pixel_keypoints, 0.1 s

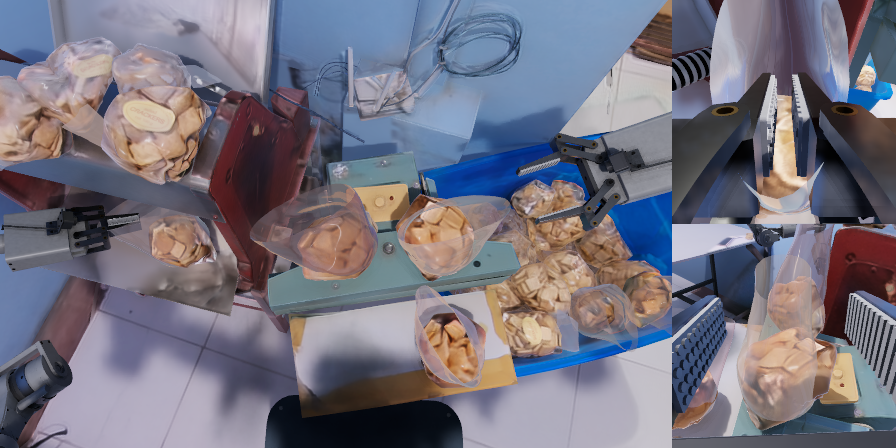R 270 -40 647, -94 30 14, -27 -94 22, 64. L -383 -2 885, 91 -18 39, 36 81 -46, 8. Camera 896, 0 -36 -93

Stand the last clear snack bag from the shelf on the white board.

R785415500707501499684412501 L223517497296506499295491496
